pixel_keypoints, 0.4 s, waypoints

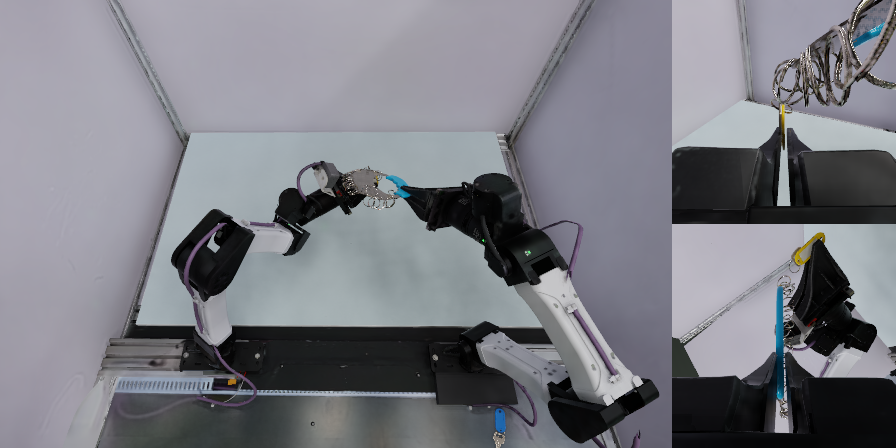R 144 -64 725, -50 -45 74, -14 89 44, 6. L 83 -98 877, 87 -49 -10, 38 78 -50, 4. Camera 967, -1 -52 -86

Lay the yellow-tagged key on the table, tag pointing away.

R617492498576444501573458497 L492476496537442496533435492
